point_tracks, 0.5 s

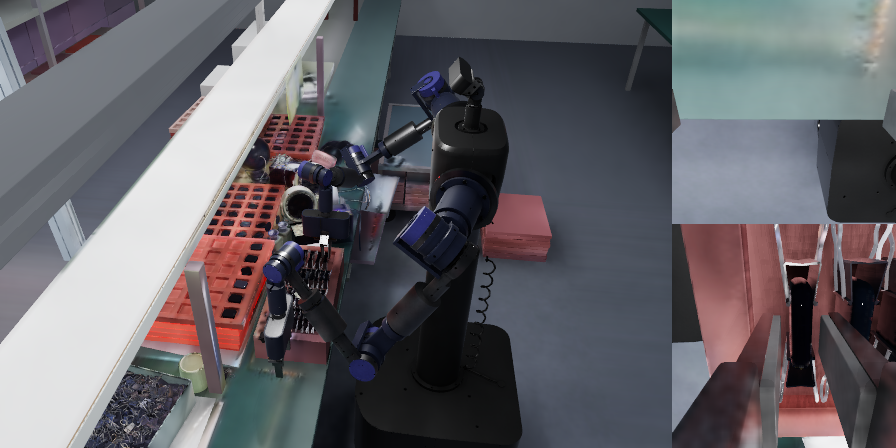R -35 105 2073, 0 83 56, -99 -8 11, 16. L -143 367 1600, 2 82 58, 14 -57 81, 90. Camera 1277, 0 -83 -56
0: (325.8, 225.8, 2.006)
1: (331.1, 254.4, 2.071)
2: (320.9, 253.5, 2.075)
10: (280.0, 327.9, 1.530)
11: (287.2, 344.6, 1.644)
12: (278.8, 375.4, 1.556)

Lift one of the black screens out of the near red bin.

0: (325.6, 226.8, 2.008)
1: (328.6, 255.1, 2.075)
2: (323.0, 254.6, 2.077)
10: (283.4, 315.4, 1.557)
11: (293.8, 328.9, 1.675)
12: (280.7, 359.8, 1.596)
